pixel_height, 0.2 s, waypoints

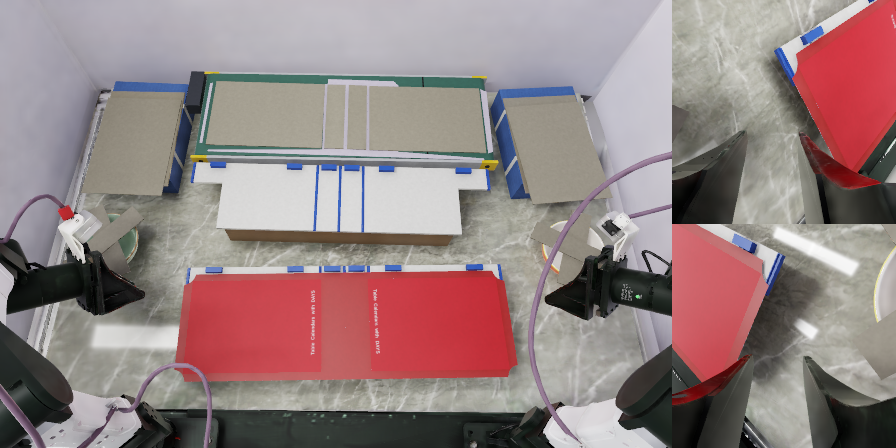R 381 799 230, -67 60 43, 74 51 45, 43. L -351 803 241, 71 56 42, 70 -53 -47, 43. Camera 914, 0 91 41, 100 0 0

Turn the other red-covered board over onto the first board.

R546308106476517533499 L144300111476484470499
